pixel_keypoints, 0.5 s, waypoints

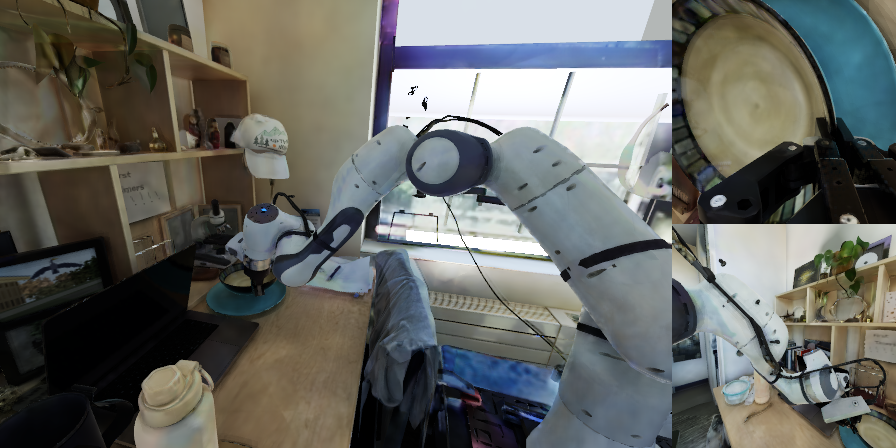R -256 207 856, -26 67 69, 32 73 -60, 8. Camera 546, 4 -95 -31

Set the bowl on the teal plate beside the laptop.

R421580512419605508421613515
